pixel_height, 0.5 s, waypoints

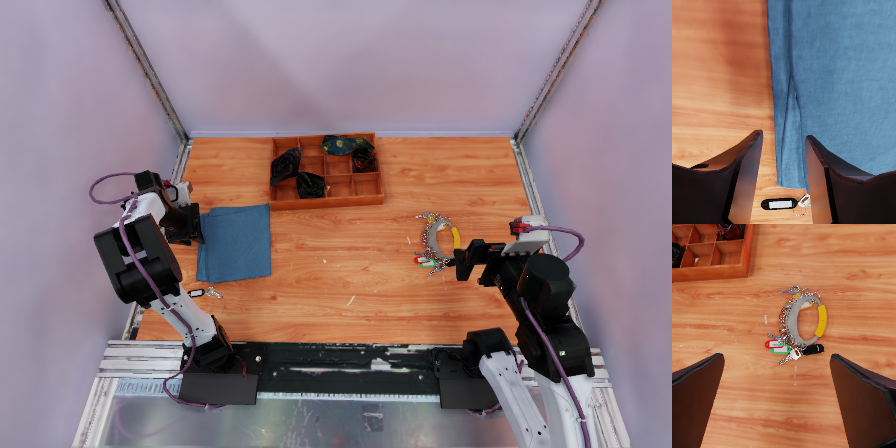R 280 691 344, -13 32 94, 99 13 10, 88. L -419 907 494, 8 94 32, 99 -12 10, 37. Camera 954, -2 86 51, 100 2 0

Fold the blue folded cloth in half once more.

R480250263 L199245020501500500481
